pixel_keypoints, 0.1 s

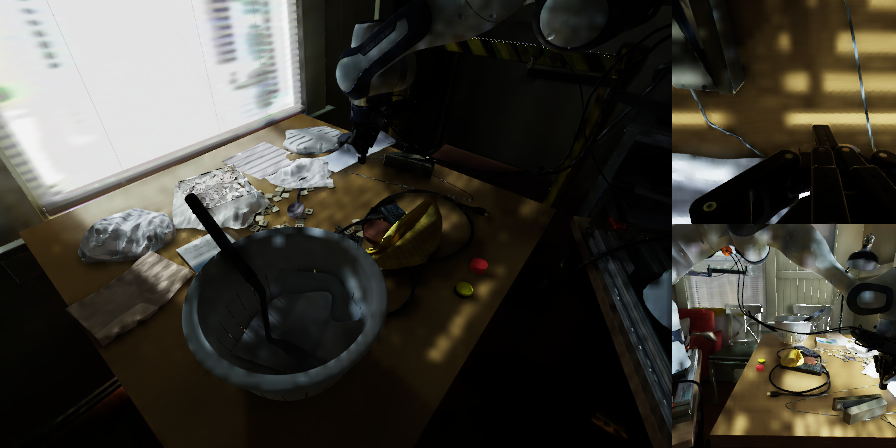R 74 -183 979, -1 76 65, -67 47 -57, 0. Camera 520, 0 -76 -65

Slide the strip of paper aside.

R525346505525405502521407507
